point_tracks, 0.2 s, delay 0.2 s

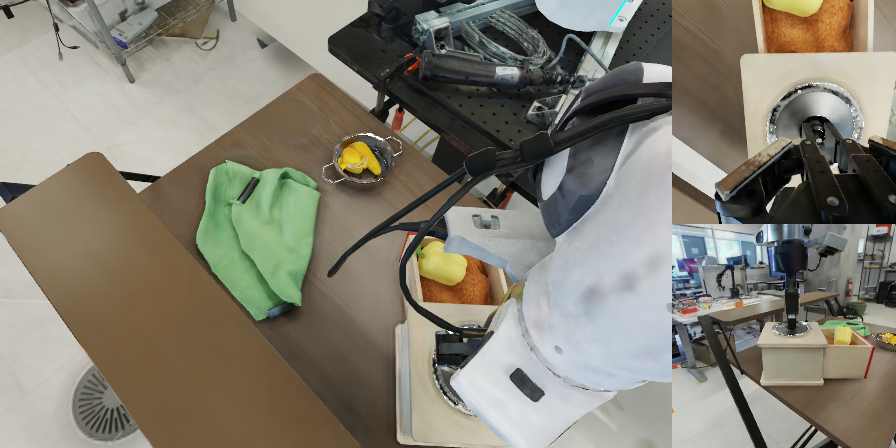R 155 150 467, -2 43 90, 100 5 0, 17. Camera 618, 2 -44 -90
0: (529.0, 344.6, 0.358)
1: (464.1, 364.5, 0.467)
2: (499.3, 366.3, 0.467)

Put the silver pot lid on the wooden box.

0: (526.0, 346.3, 0.363)
1: (471.5, 367.6, 0.470)
2: (490.2, 368.6, 0.470)
